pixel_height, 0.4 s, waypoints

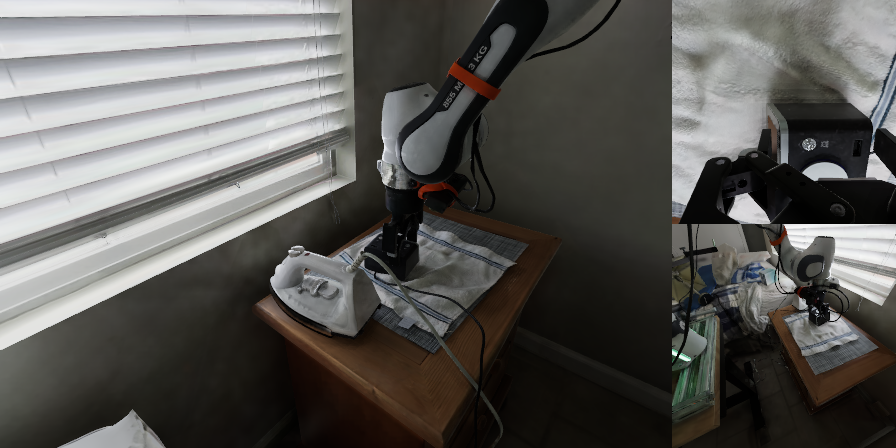R 124 428 626, 1 100 -2, -56 -1 -83, 87. Camera 482, -2 48 88, 100 5 0

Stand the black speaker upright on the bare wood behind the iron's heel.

R401258040502500502500
